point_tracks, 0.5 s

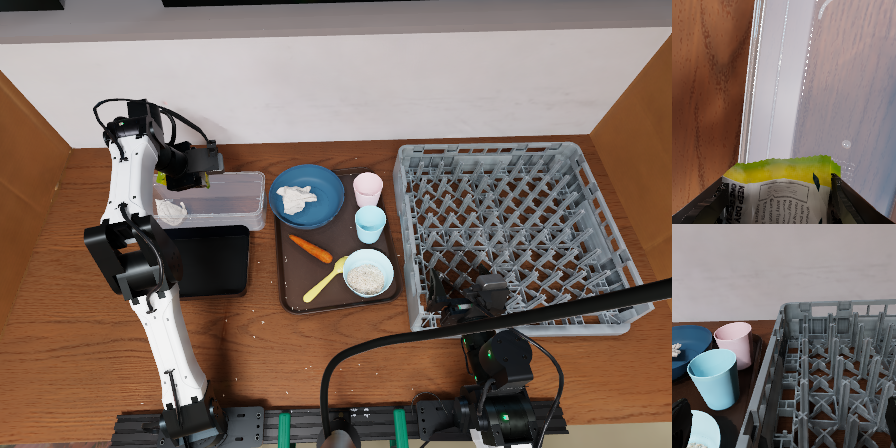R 232 94 692, -12 -82 56, 99 -7 11, 91. L -331 -115 887, 22 16 96, 18 96 -20, 43. Camera 849, -1 -50 -87
0: (479.0, 335.3, 0.624)
1: (429.4, 275.7, 0.685)
2: (485.0, 270.6, 0.698)
10: (168.5, 161.1, 0.772)
11: (202.4, 189.0, 0.881)
12: (199.8, 165.0, 0.893)

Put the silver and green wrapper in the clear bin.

0: (479.0, 335.3, 0.624)
1: (429.4, 275.6, 0.685)
2: (485.0, 270.5, 0.698)
10: (177.0, 175.1, 0.825)
11: (208.5, 202.2, 0.930)
12: (208.7, 181.8, 0.945)
